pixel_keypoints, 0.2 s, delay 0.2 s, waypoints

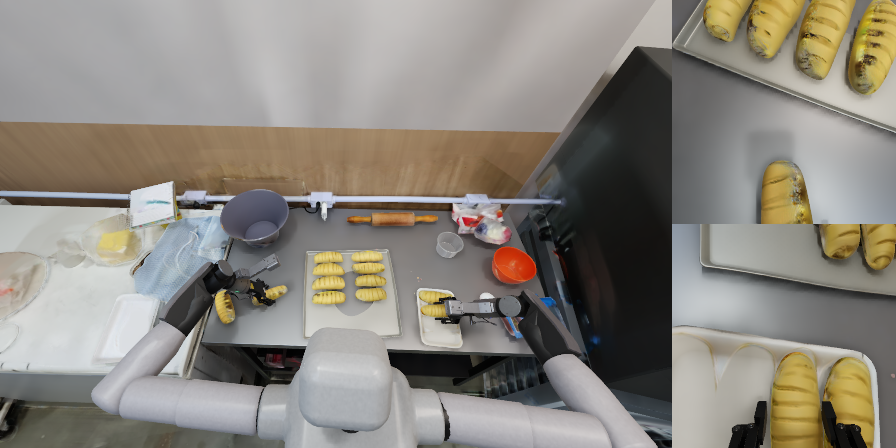R 367 311 1007, -57 29 77, 3 -93 37, 45. L -252 262 1056, 39 41 82, 43 71 -56, 61. Camera 1018, 0 -62 -78

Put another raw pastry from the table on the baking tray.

R633628500603643501601620498 L413593500436615506430594496
